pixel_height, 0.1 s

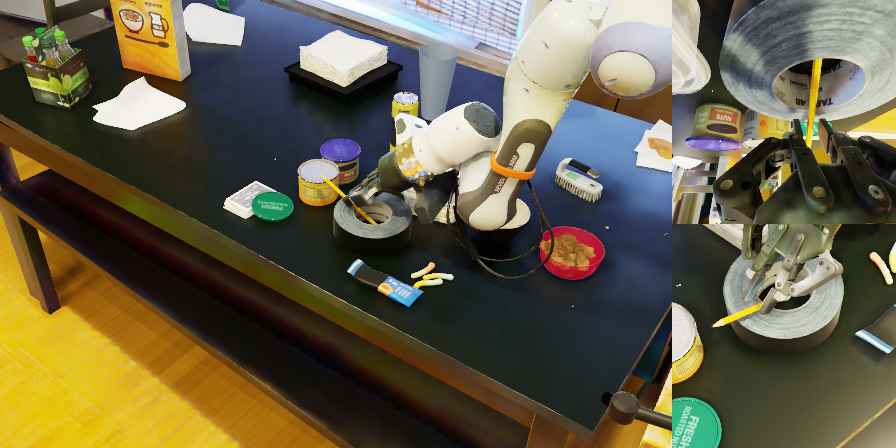R 37 869 1190, -61 71 34, -48 1 -88, 24. Camera 940, 0 62 79, 100 0 0

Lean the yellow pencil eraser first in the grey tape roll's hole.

R354196075500501501499
